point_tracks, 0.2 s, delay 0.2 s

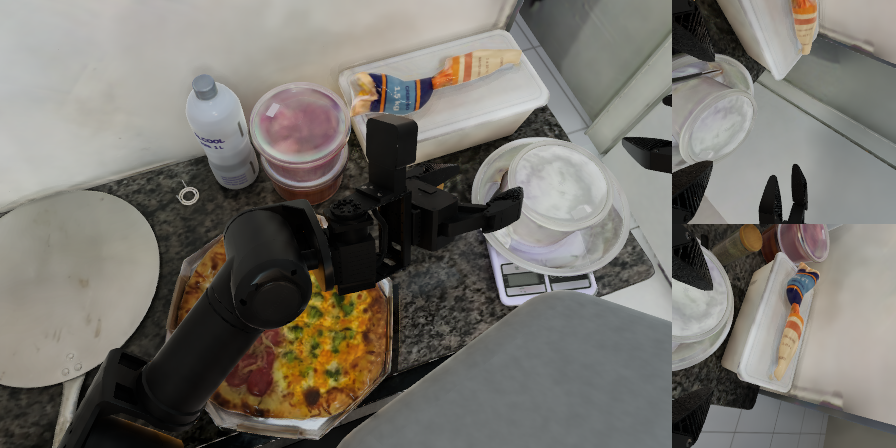R 397 -137 613, -55 -31 78, 74 -61 28, 92. L 208 -63 624, 78 -37 51, 63 37 -69, 92. Camera 754, 0 -41 -91
0: (750.3, 134.8, 0.520)
1: (612.8, 143.6, 0.598)
2: (661.2, 96.8, 0.629)
10: (431.1, 208.4, 0.562)
11: (529.7, 190.3, 0.585)
12: (457.4, 165.3, 0.662)

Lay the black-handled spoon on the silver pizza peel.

10: (475.3, 234.6, 0.547)
11: (553.3, 231.9, 0.606)
12: (478.3, 191.8, 0.660)
